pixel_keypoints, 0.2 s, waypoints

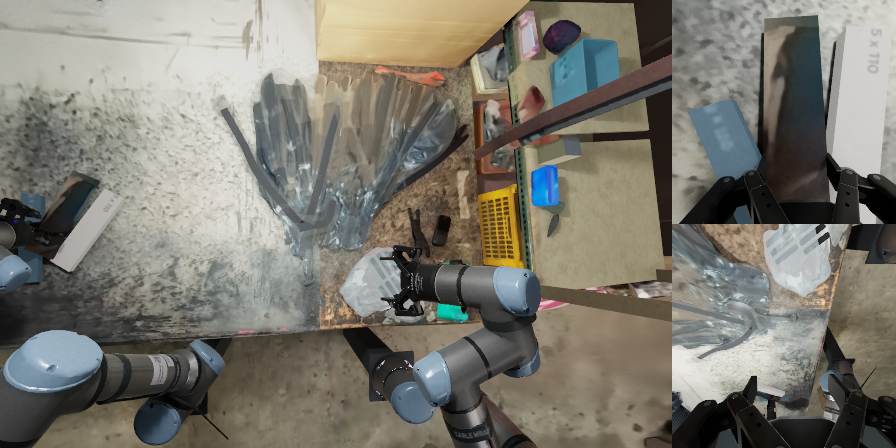R 107 125 792, -62 6 78, 1 100 -7, 88. L -867 18 1053, -4 -7 100, 91 40 6, 71. Camera 1197, 15 -7 -99

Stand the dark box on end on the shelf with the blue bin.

R589587500 L183514499226513498210504500
